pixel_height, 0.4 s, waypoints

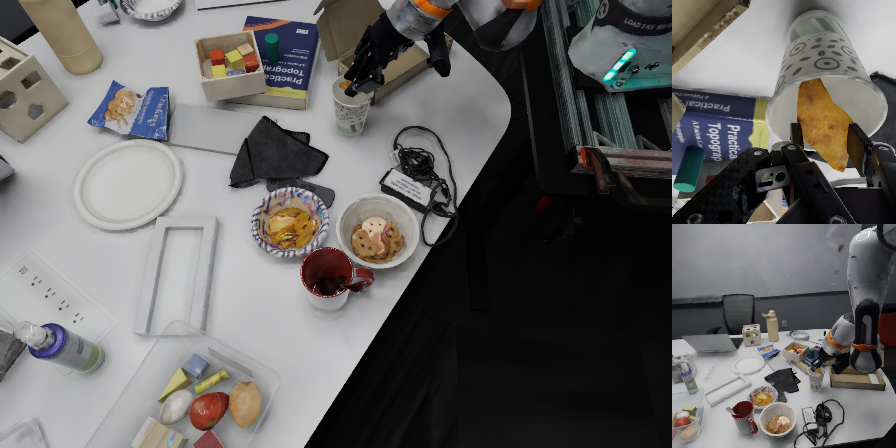R 36 653 644, -50 87 2, 0 2 -100, 37. Camera 785, 1 89 46, 100 -1 0

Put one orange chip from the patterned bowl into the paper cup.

R350089117498500503490
